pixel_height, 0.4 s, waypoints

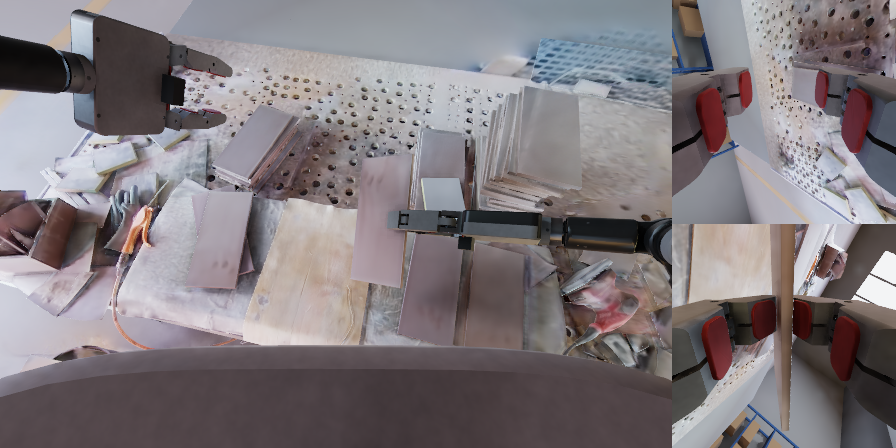R 108 585 318, -86 41 30, -49 -82 -28, 11. L -237 439 530, 32 67 67, -29 74 -60, 73. Base. Camera 759, -1 88 47, 100 1 0

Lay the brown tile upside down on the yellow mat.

R337241134458521490499 L219094320500500500502 B500500499
